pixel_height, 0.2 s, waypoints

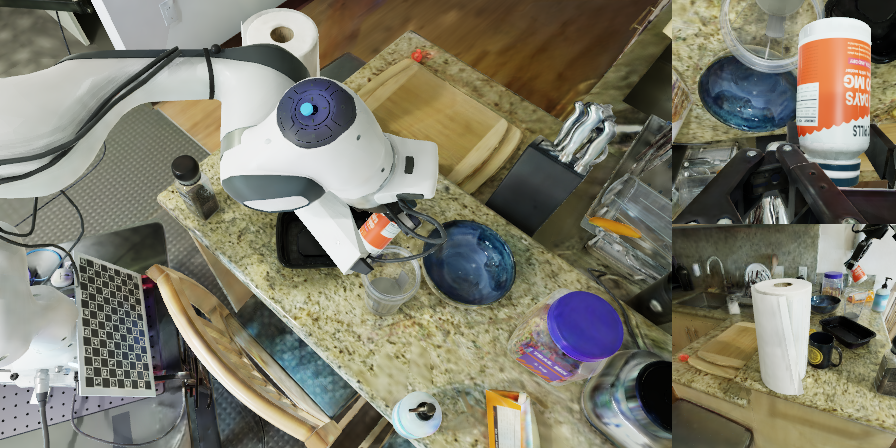R 109 620 349, 34 92 21, -58 3 81, 50. Camera 887, 2 89 46, 100 -2 0

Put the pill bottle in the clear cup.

R405232278527502465485
